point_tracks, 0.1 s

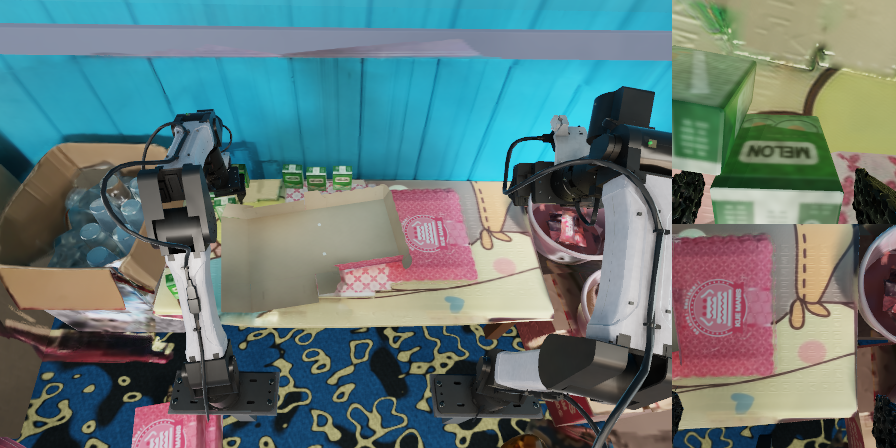R 356 -54 683, 1 9 100, 100 4 -1, 94. L -278 -54 979, -1 56 83, 98 -15 12, 75. Camera 854, 1 -55 -83
0: (582.0, 178.9, 0.564)
1: (506.7, 191.7, 0.684)
2: (572.1, 194.0, 0.683)
10: (213.2, 170.0, 0.880)
11: (244.2, 199.6, 0.985)
12: (205.7, 205.2, 0.974)

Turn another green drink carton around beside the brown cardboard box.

0: (582.0, 178.9, 0.563)
1: (506.6, 191.7, 0.683)
2: (572.1, 194.0, 0.682)
10: (214.2, 170.6, 0.883)
11: (245.0, 200.1, 0.988)
12: (206.6, 205.4, 0.977)
